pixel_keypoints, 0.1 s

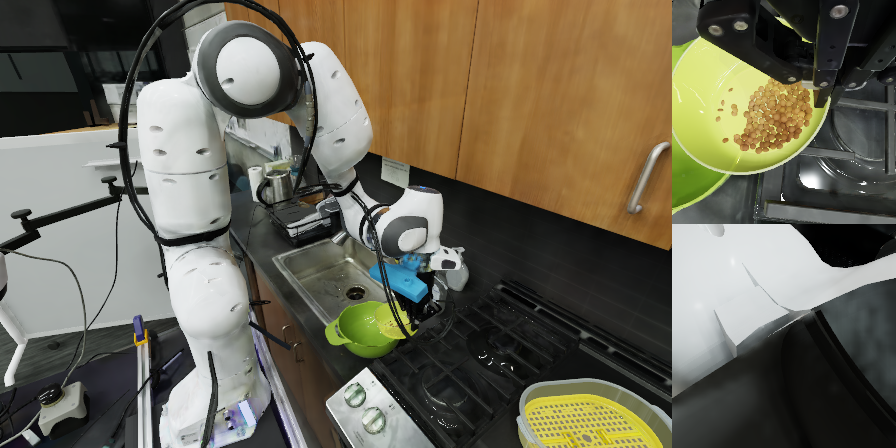R 192 247 794, 3 93 36, 62 27 -74, 3. Camera 912, -4 -89 -46

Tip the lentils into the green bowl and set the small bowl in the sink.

R562571542564634522569638528
